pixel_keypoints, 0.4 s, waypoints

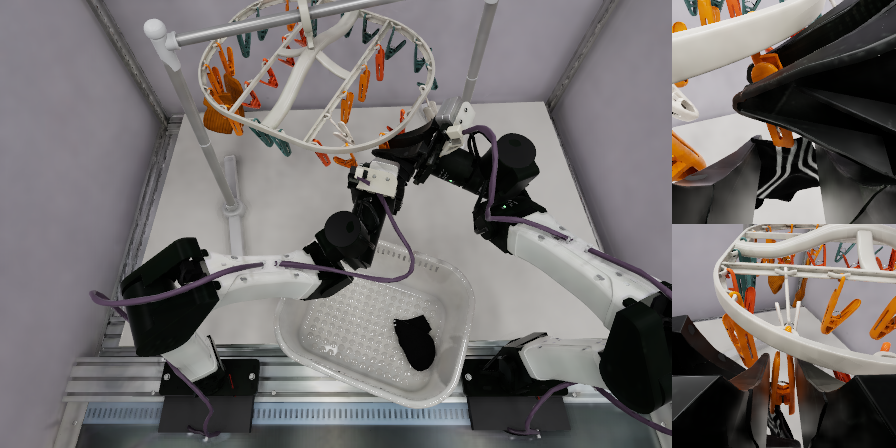R 83 -133 659, -90 -43 7, 43 -85 31, 15. L 90 -106 706, 30 -92 27, 95 26 -17, 40. Camera 856, -4 -49 -87

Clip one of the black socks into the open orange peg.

R612427500543402496554368503 L530503499563418500534409498
